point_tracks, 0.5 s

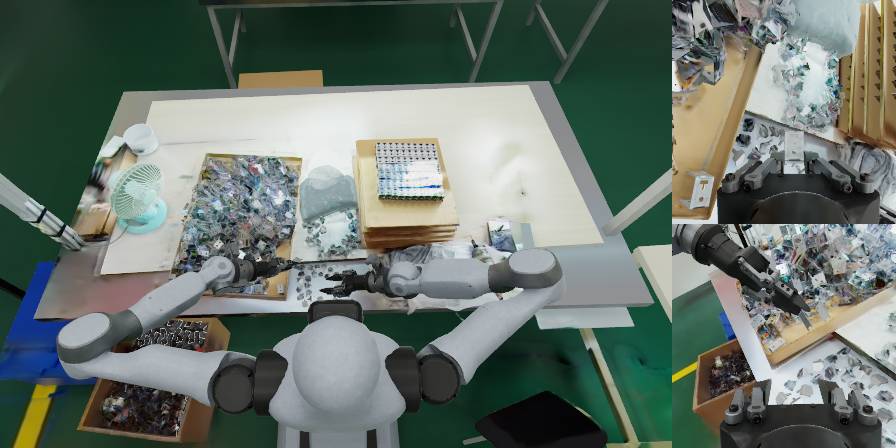R -36 204 1280, -80 14 58, 41 -58 71, 54. L -145 141 1311, 67 -1 74, 62 -55 -56, 21. Camera 1319, -1 -52 -86
0: (355.0, 282.9, 1.210)
1: (320.6, 292.5, 1.253)
2: (329.9, 277.3, 1.306)
10: (265.8, 268.3, 1.222)
11: (297.2, 262.1, 1.300)
12: (290.6, 267.9, 1.323)

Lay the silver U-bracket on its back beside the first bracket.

0: (357.8, 280.6, 1.226)
1: (320.7, 288.2, 1.247)
2: (327.8, 272.9, 1.302)
10: (265.2, 274.9, 1.225)
11: (298.2, 267.6, 1.290)
12: (296.2, 271.0, 1.303)
